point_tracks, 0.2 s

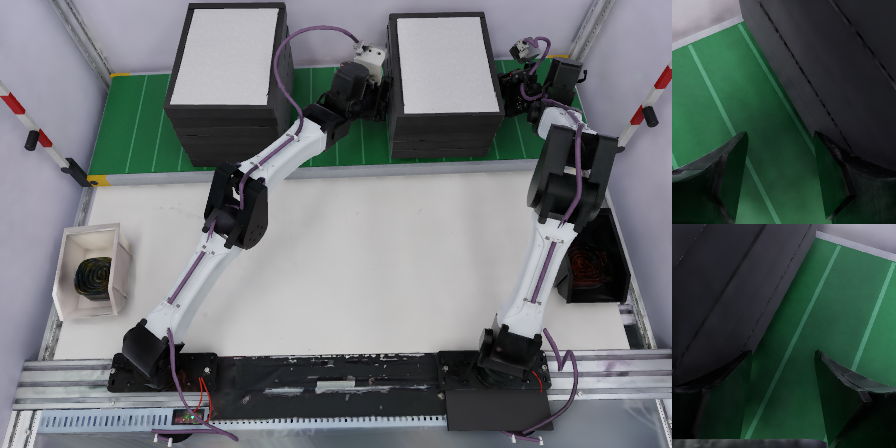R 363 -294 1130, -43 -52 74, 89 -38 25, 52. L 89 -288 1131, 45 -52 72, 88 38 -28, 54. Camera 953, -4 -46 -89
0: (530.9, 115.0, 1.042)
1: (480.5, 101.3, 1.121)
2: (505.9, 91.5, 1.139)
10: (352.2, 118.3, 1.044)
11: (389.0, 104.0, 1.120)
12: (360.2, 94.3, 1.141)

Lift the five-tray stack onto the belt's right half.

0: (523.9, 119.1, 1.054)
1: (474.0, 105.9, 1.131)
2: (496.1, 96.6, 1.150)
10: (352.1, 121.6, 1.058)
11: (388.1, 106.5, 1.133)
12: (362.9, 98.0, 1.153)
